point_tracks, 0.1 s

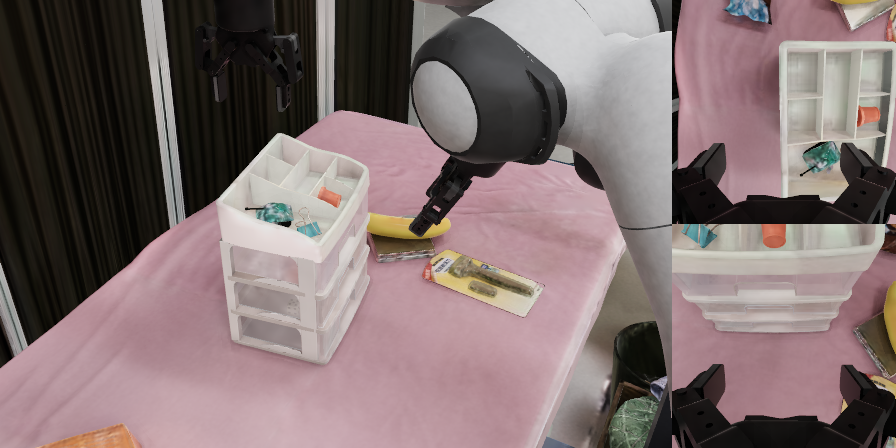R 123 -18 994, -46 62 63, 34 -53 77, 85. L -115 -169 988, 0 82 57, 94 19 -29, 85. Camera 760, -1 -82 -57
0: (476.6, 150.9, 0.918)
1: (415.8, 231.9, 0.953)
2: (434.6, 192.1, 1.035)
10: (244.7, 13.1, 0.920)
11: (286.7, 105.8, 0.973)
12: (217.0, 94.8, 1.003)

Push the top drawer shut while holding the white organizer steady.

0: (476.5, 150.9, 0.918)
1: (415.8, 231.9, 0.953)
2: (434.6, 192.1, 1.035)
10: (245.7, 12.2, 0.918)
11: (288.2, 104.8, 0.972)
12: (218.4, 94.1, 1.002)
